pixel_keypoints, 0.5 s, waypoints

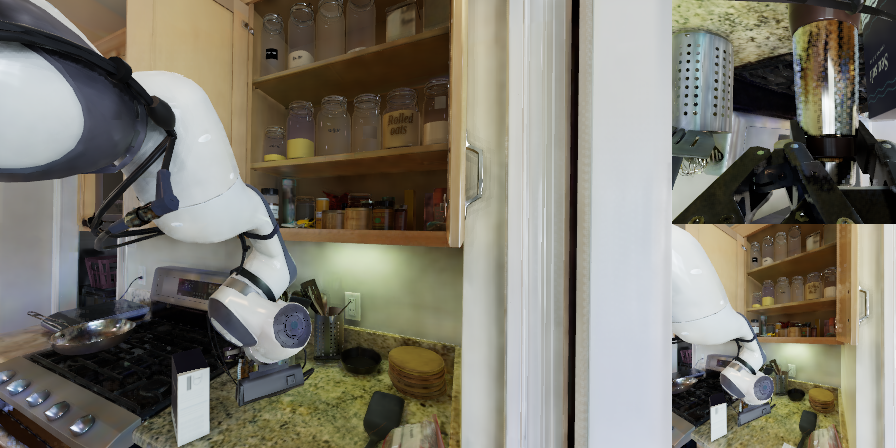R -227 328 689, -47 48 74, -85 -2 -52, 39. Camera 530, 1 -100 0

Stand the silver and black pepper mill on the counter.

R420727501412731484404734513
